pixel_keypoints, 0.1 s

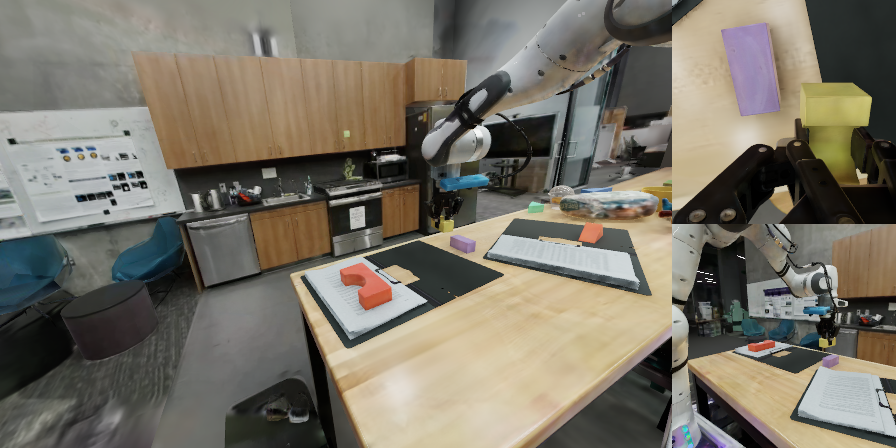R 376 1 810, 10 94 32, -98 15 -13, 30. Camera 369, -10 -95 -30

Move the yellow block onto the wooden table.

R612448538613496531608497536
